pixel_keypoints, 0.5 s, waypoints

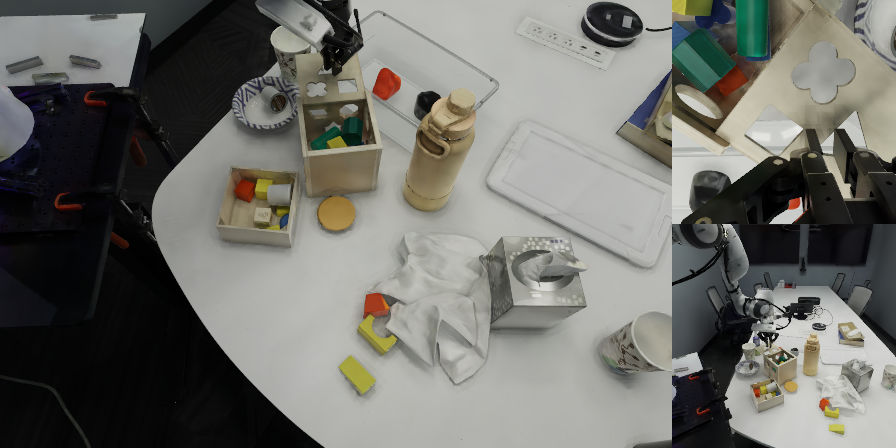R -6 -300 814, 5 42 91, -72 -61 32, 17. Camera 745, 0 -45 -89

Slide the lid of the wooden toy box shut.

R472143538481225539470224525
